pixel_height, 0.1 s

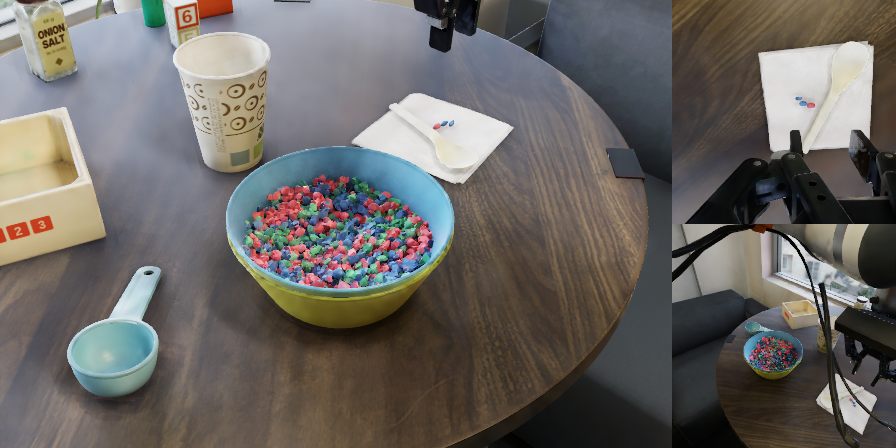R 111 326 668, -2 100 2, -64 0 -77, 41. Camera 442, 0 65 76, 100 0 0

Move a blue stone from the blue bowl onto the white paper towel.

R455028118498501497500
